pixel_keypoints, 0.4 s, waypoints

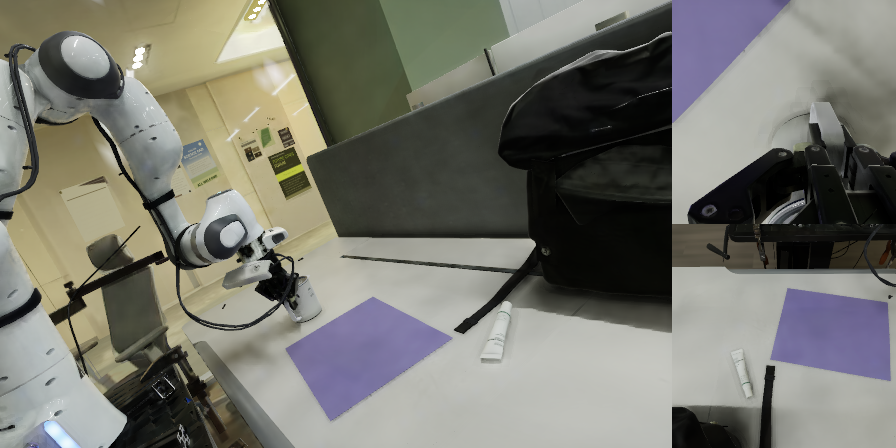R -120 214 998, 44 83 35, -86 28 43, 15. Camera 403, -39 -90 -19

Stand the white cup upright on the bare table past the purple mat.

R433567498465617491445624505
